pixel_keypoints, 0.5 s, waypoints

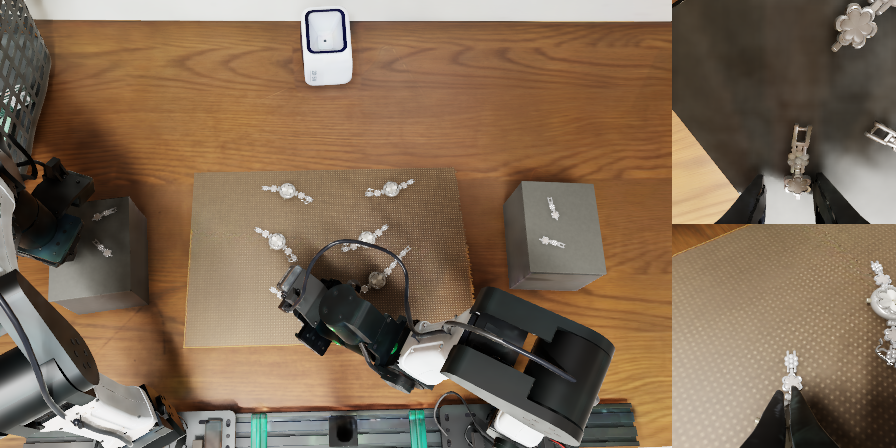R -72 121 890, -71 -21 67, 52 -79 31, 3. L -398 40 820, -4 37 93, 96 29 -7, 22. Camera 903, 3 -36 -93

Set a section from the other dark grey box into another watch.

R509652500452621501458607499 L189494498237545499220537498
